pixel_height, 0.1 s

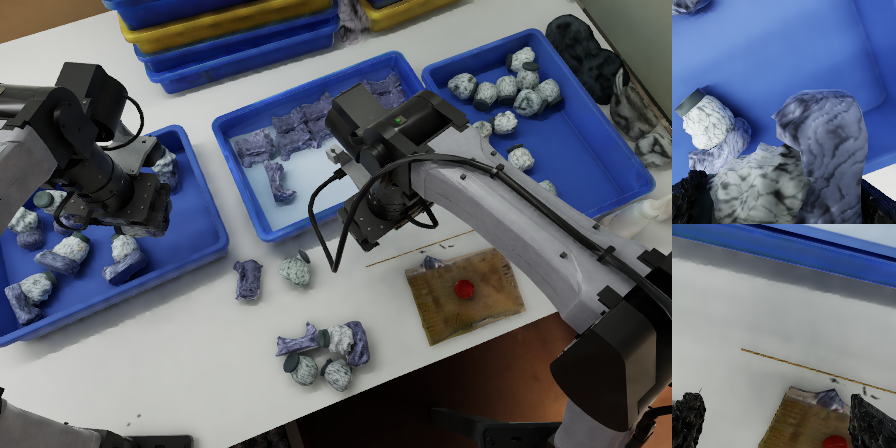R 67 595 219, -1 100 1, 81 0 59, 73. L -282 580 219, -1 100 -3, 100 0 -9, 67. Camera 702, 0 94 35, 100 0 0

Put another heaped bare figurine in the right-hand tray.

R362231116499501499499 L138214133503502500494
